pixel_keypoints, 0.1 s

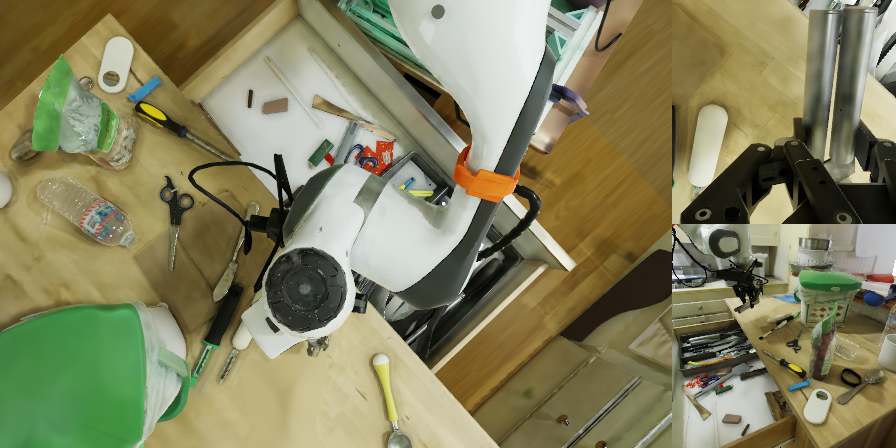R -23 117 688, 0 19 98, 99 17 -3, 40. Camera 771, 0 -3 -100

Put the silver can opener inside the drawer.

R499557485491567486504572489
